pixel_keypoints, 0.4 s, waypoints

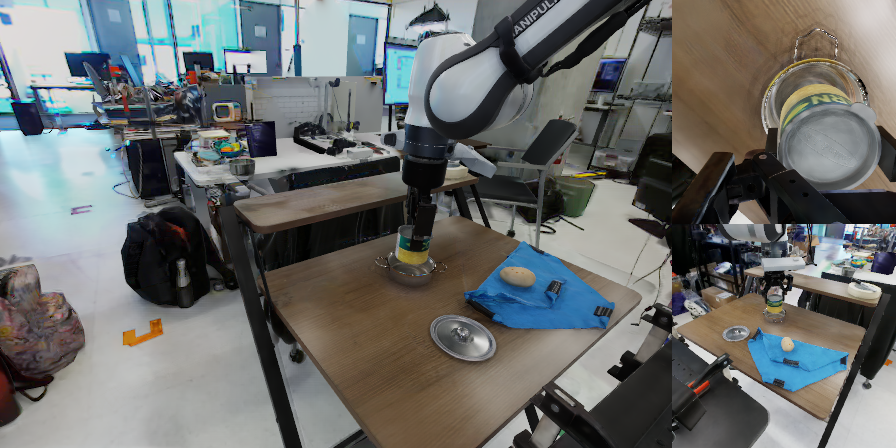R 153 29 651, -3 90 43, -8 42 -90, 65. Camera 382, 4 -90 -43

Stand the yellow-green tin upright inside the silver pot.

R582454528573531498576547556
